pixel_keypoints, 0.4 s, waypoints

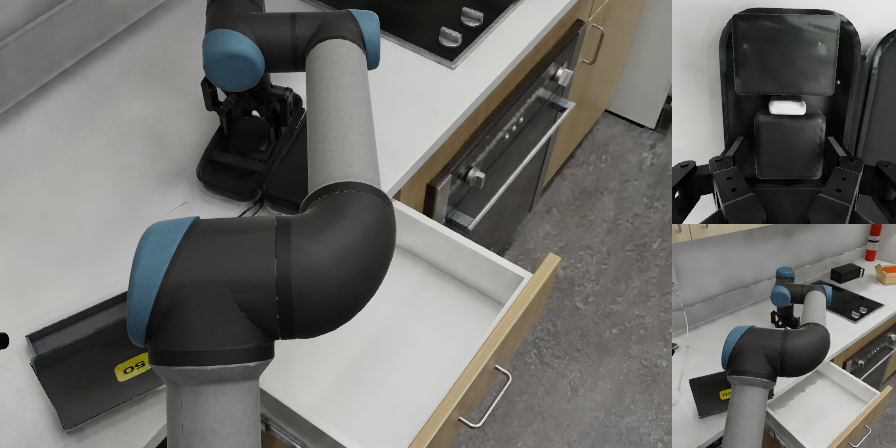R -133 -148 1308, 0 64 77, 96 22 -18, 67. Camera 952, 0 -64 -77

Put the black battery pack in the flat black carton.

R410275502391356502443372502
